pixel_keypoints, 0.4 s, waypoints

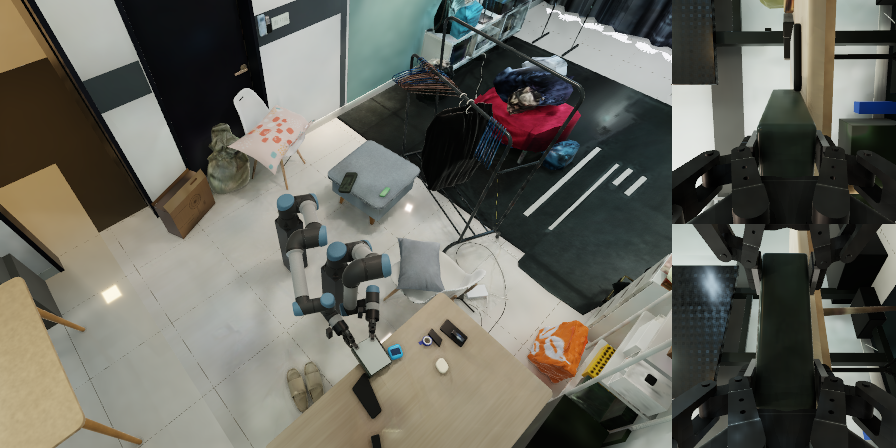R 186 598 1995, -7 80 -59, 0 60 80, 42. L 100 634 1968, 57 66 -49, 0 60 80, 42. Camera 2728, 0 -60 -80

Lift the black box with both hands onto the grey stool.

R536638497536669505535671488 L506655496519685488520682504
